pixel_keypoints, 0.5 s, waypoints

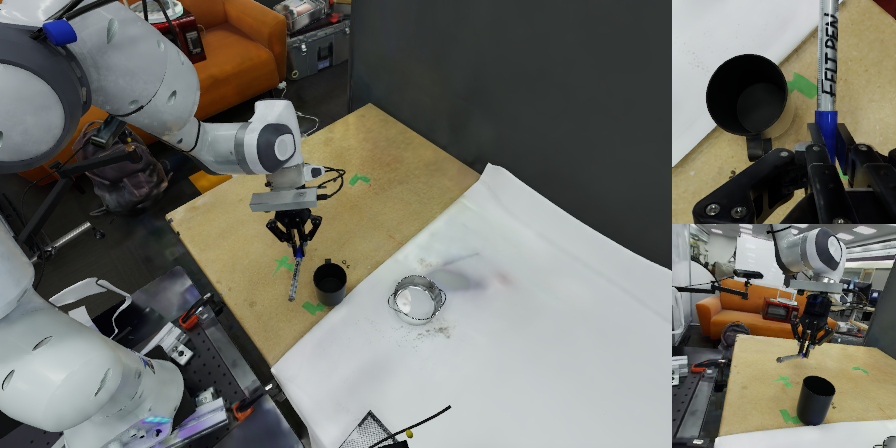R -89 65 809, 10 91 41, -99 6 11, 15. Camera 848, 0 -58 -82

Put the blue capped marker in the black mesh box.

R513558363513639349505634358
